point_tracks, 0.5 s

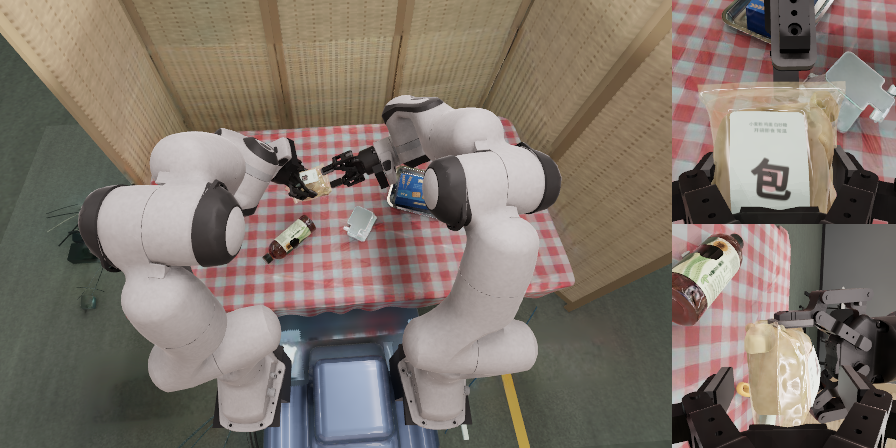R -20 -137 1113, -92 36 18, -32 -38 -87, 72. L -77 -121 1130, 65 23 72, 21 86 -46, 67. Camera 1120, 0 -47 -88
0: (366.9, 162.2, 1.092)
1: (334.3, 185.2, 1.153)
2: (324.0, 170.1, 1.073)
10: (280.4, 170.6, 1.043)
11: (313.2, 195.8, 1.109)
12: (308.0, 172.5, 1.150)

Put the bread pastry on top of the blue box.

0: (348.0, 169.5, 1.108)
1: (316.5, 191.2, 1.169)
2: (305.2, 176.6, 1.089)
10: (280.5, 170.7, 1.043)
11: (313.3, 195.9, 1.109)
12: (308.0, 172.5, 1.150)
